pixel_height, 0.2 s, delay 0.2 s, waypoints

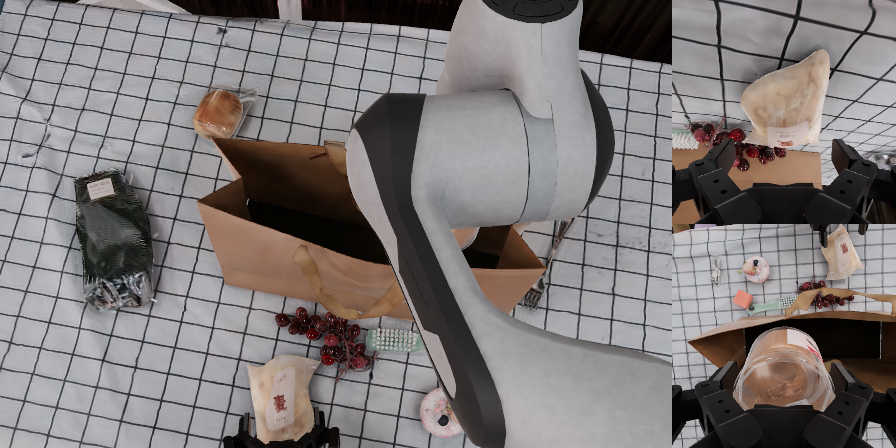R 120 769 267, -3 99 -13, -97 0 25, 82. L -72 1047 64, -6 71 70, -100 0 -8, 85. Camera 1111, 0 95 31, 100 0 0

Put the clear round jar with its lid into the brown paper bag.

R441224282499498500460 L283419037500500502500
